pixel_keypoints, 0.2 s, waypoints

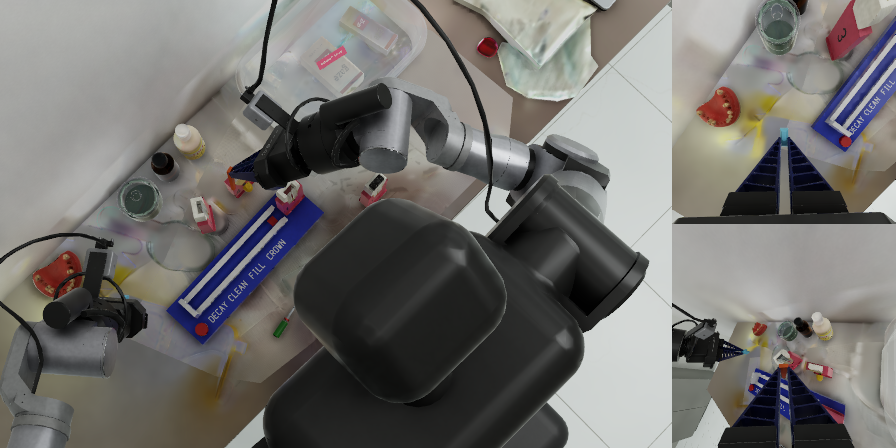R -155 -83 1296, -83 15 54, 31 -68 67, 12. L -347 131 1355, 2 -15 99, 100 8 -1, 12. Camera 1439, 0 -19 -98

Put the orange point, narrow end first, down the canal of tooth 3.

R450408504386439504390424497 L265651500294622500282619500
